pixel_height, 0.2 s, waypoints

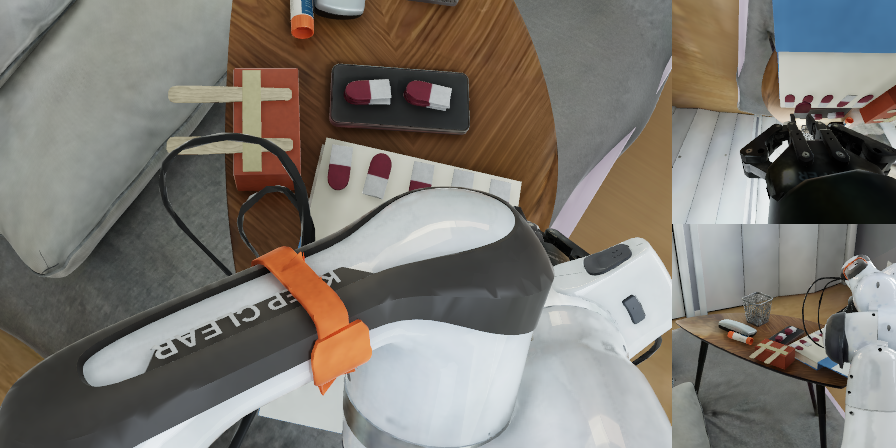R 175 568 164, 10 74 66, -98 -5 20, 25. Camera 629, 3 96 27, 100 -3 0

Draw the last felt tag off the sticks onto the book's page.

R506228035500500501475
